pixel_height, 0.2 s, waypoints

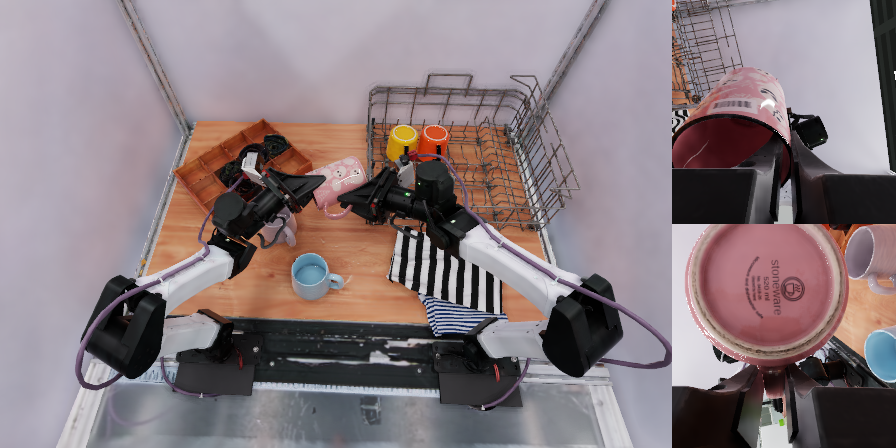R 16 645 454, -85 21 47, 22 97 -4, 15. L -39 611 484, 73 -24 64, -14 -97 -20, 6. Camera 928, -1 85 52, 100 1 0

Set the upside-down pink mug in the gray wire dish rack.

R346196290501502500485 L319178321501501499494
